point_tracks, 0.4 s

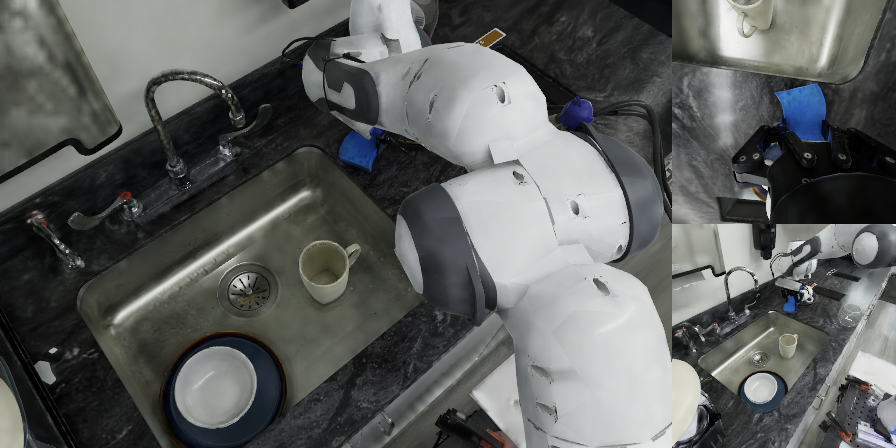R 63 -163 1054, 0 51 86, -71 -61 36, 57. Camera 855, 0 -51 -86
0: (372.2, 95.4, 0.951)
1: (383.4, 151.0, 1.040)
2: (354.2, 128.8, 1.068)

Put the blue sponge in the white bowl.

0: (370.2, 78.1, 0.919)
1: (373.8, 131.1, 1.016)
2: (359.2, 120.0, 1.029)
